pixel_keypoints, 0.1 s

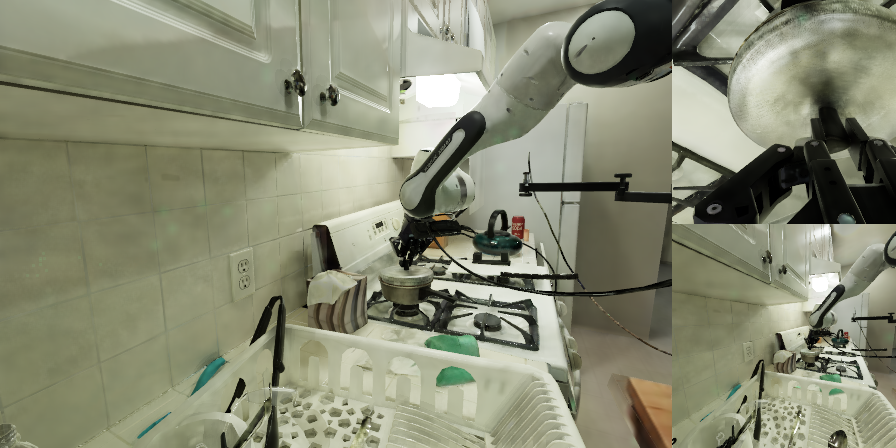R 207 114 974, -10 87 49, -94 7 -32, 22. Camera 401, -2 -99 -17

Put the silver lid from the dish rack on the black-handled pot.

R578510506571560505566560512
